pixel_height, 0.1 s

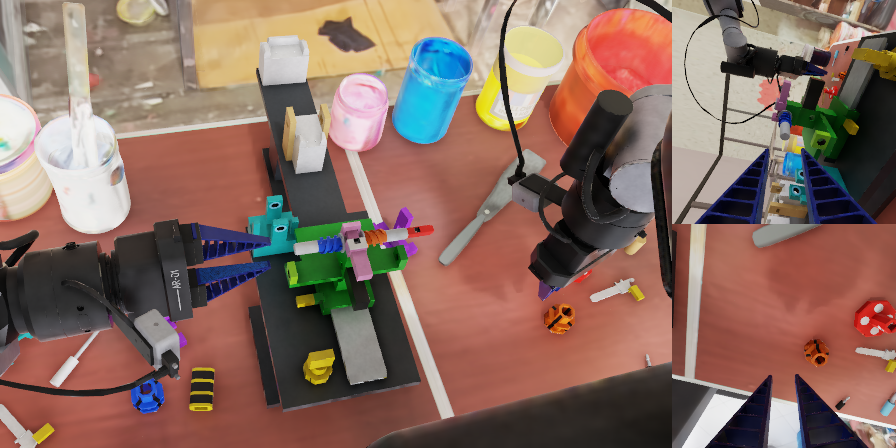R 384 739 401, -1 100 0, 82 1 58, 25. L 6 617 353, 97 0 24, 6 97 -25, 34. Camera 856, 11 83 54, 99 -14 0

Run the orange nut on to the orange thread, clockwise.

R570296092500497499501 L261255239500499501501
